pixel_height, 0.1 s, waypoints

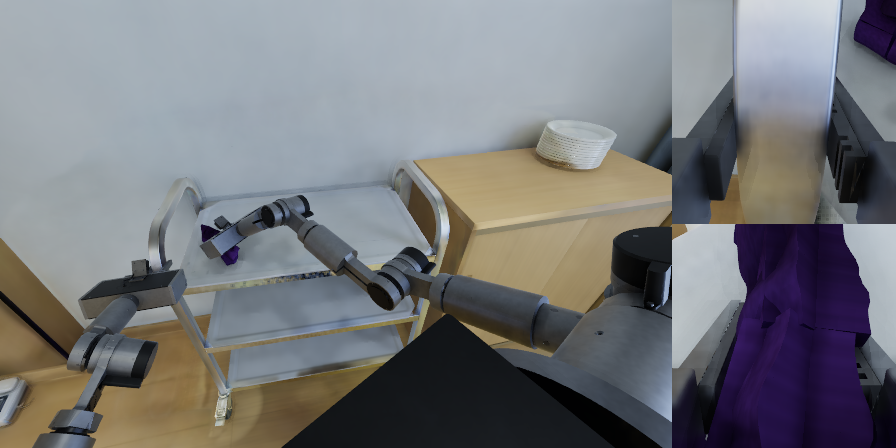R -344 542 626, -67 60 44, 55 0 84, 27. L -431 511 503, -20 35 91, 98 0 21, 25. Base. Head -37 38. Camera 569, -1 61 79, 100 1 0

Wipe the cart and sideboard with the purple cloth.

R217241027500500500473 L162265058500499499475 B500500500 E501500
